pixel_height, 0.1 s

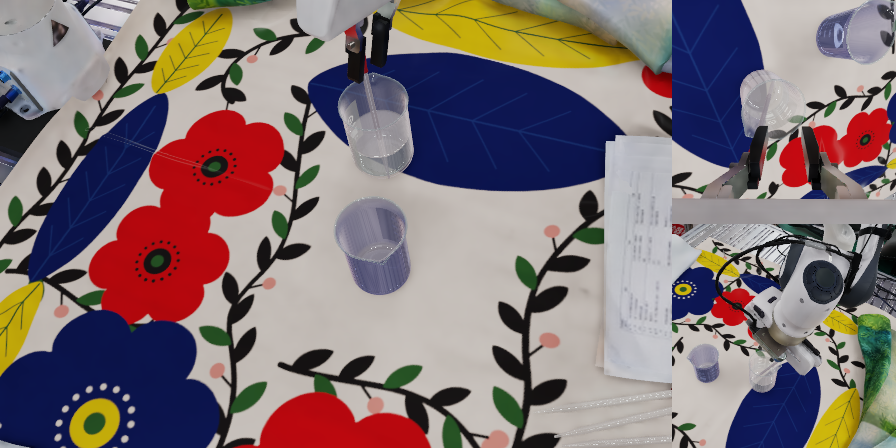R -72 615 594, -19 96 -22, -57 -29 -77, 32. Camera 787, -15 84 53, 98 17 0

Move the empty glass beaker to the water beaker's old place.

R372084165502495497501
